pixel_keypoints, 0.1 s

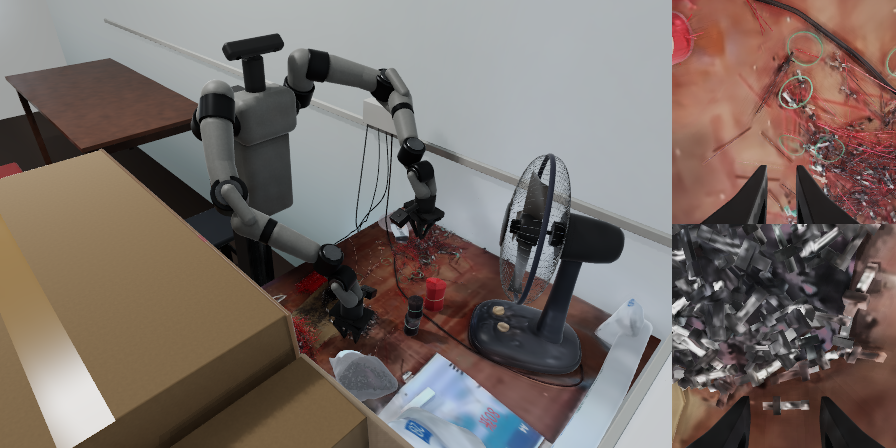R 40 300 1209, -1 83 56, 87 29 -41, 31. L 242 30 1307, -1 83 56, -57 -47 67, 13. Camera 942, 0 -83 -56

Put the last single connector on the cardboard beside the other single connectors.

R516619500512665495518670505 L589462500581513498587519502
